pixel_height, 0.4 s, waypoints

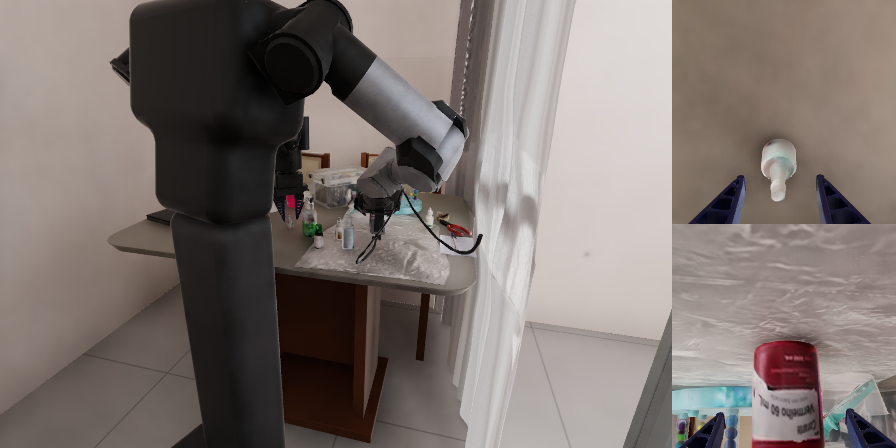R 127 395 1146, 8 69 72, -99 0 10, 68. L -145 409 1159, -1 100 4, 91 -1 41, 41. Camera 442, 0 35 94, 100 0 0

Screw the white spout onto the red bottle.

R376215042500500500499 L290220023500500500499
